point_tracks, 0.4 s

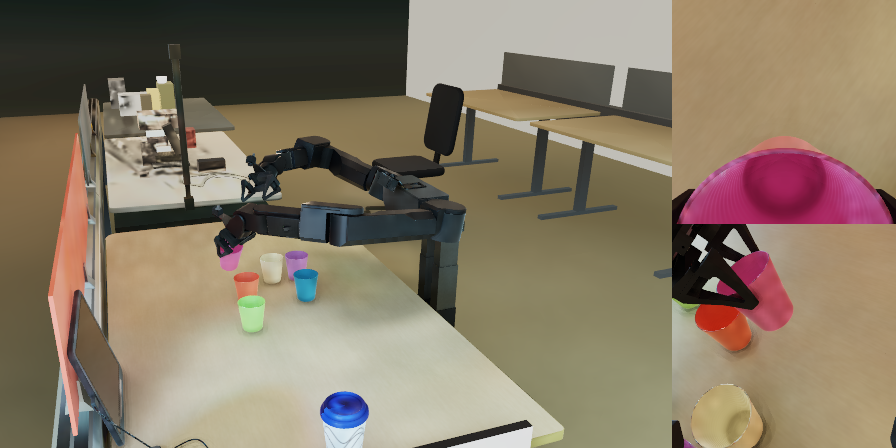R -277 -89 2063, -34 75 -56, -83 4 55, 91. L -333 75 1901, -43 59 68, 55 -43 72, 76. Base. Camera 878, 0 -94 -34
0: (268.3, 172.6, 2.131)
1: (266.7, 196.5, 2.033)
2: (241.8, 198.7, 2.094)
10: (241.5, 225.6, 1.818)
11: (239.2, 241.4, 1.935)
12: (218.3, 255.4, 1.866)
base: (0.000, 0.000, 0.000)

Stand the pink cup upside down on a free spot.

0: (269.7, 180.4, 2.126)
1: (272.4, 197.0, 2.012)
2: (245.0, 204.2, 2.059)
10: (252.7, 223.8, 1.793)
11: (247.5, 229.7, 1.915)
12: (226.4, 244.3, 1.860)
